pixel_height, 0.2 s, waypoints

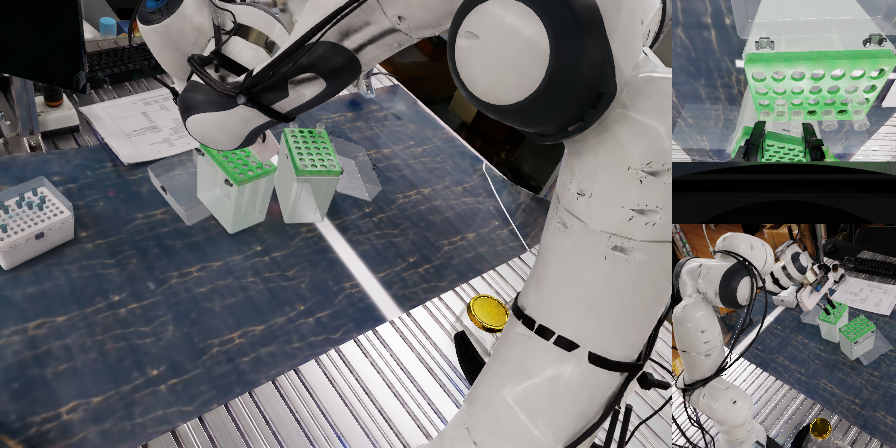R -1 599 767, 42 84 35, -63 0 77, 30. Camera 774, 16 69 71, 97 -23 0

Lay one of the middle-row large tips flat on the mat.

R254149172498497501501
